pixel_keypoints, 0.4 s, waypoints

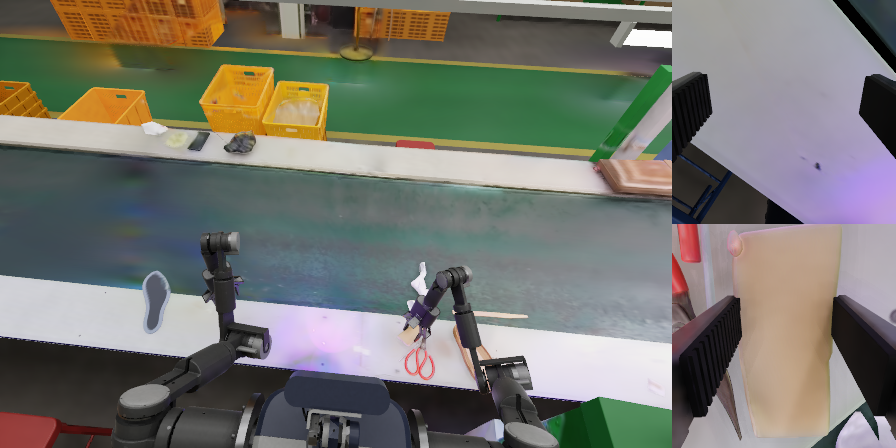R 286 416 1272, -15 72 67, -61 -60 51, 48. L -397 276 1224, -6 66 74, 80 -41 43, 75. Camera 1301, 2 -64 -77

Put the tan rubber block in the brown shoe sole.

R586635493580669496570652491 L386587499
